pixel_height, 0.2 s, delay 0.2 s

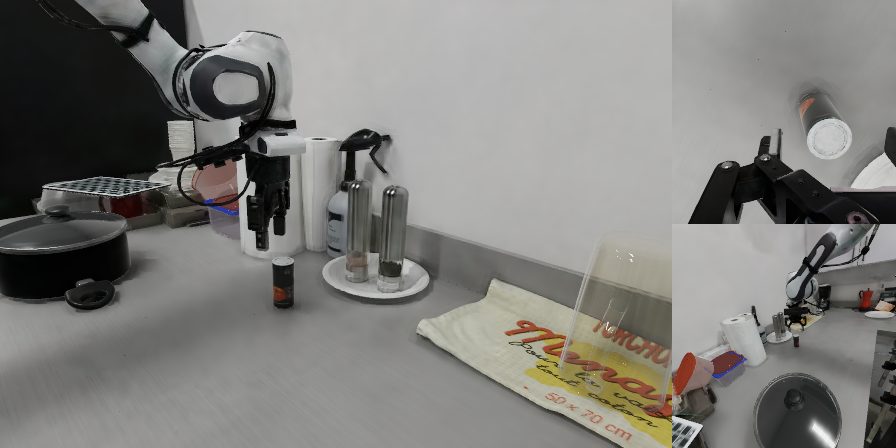R -111 268 721, 0 100 2, 25 -2 97, 76. Camera 399, 1 31 95, 100 -2 0

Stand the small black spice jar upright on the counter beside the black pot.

R280248118497500501500
